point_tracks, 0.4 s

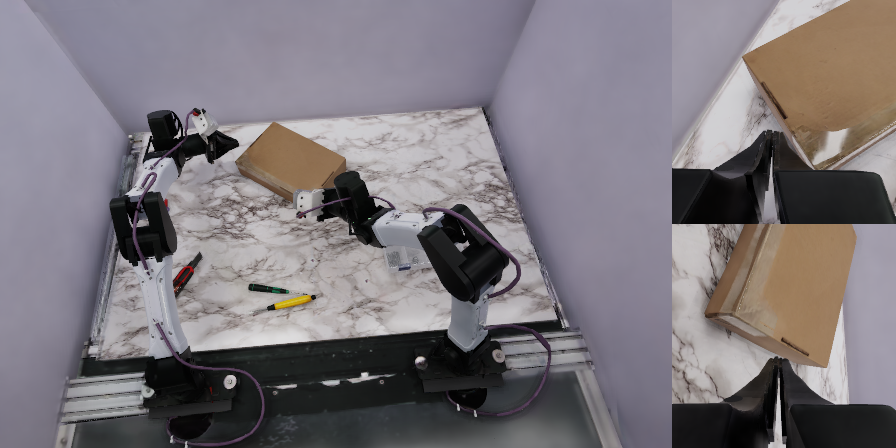R -26 -82 1016, -62 -32 72, 8 -93 -35, 0. L -292 -232 1102, 86 -33 39, 46 84 -30, 0. Camera 949, -2 -48 -88
0: (356.1, 205.7, 0.930)
1: (325.8, 196.3, 1.019)
2: (326.4, 188.9, 1.013)
10: (190.5, 153.3, 1.055)
11: (234.4, 145.2, 1.099)
12: (231.8, 139.7, 1.105)

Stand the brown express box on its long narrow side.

0: (356.3, 206.8, 0.933)
1: (326.2, 197.8, 1.023)
2: (326.6, 190.5, 1.016)
10: (191.2, 154.6, 1.059)
11: (234.9, 146.6, 1.103)
12: (232.2, 141.2, 1.109)
